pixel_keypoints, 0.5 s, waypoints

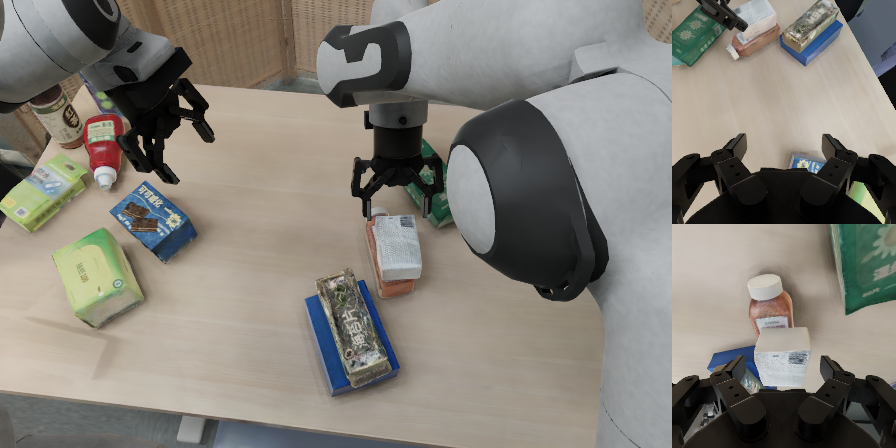R 100 -16 854, 4 90 43, 100 -5 2, 85. L -220 -99 783, 38 65 65, -46 75 -48, 85. Camera 812, 0 -55 -84

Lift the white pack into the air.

R561419521541520523578517521 L307306500334441499377367502
